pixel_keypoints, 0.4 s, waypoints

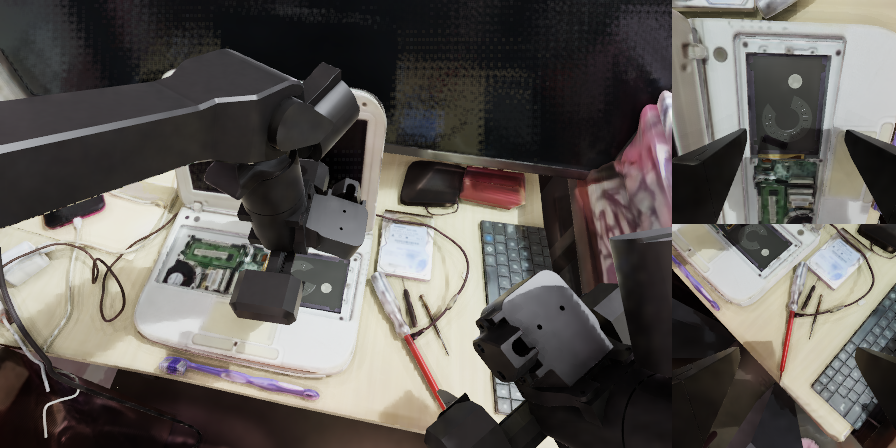R 129 122 344, -27 11 96, 82 -49 29, 85. L -51 48 482, 5 55 83, -17 83 -54, 76. Camera 500, 0 -53 -85

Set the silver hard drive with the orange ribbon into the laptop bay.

R783786500602774498694660502 L372458326405635347434500373
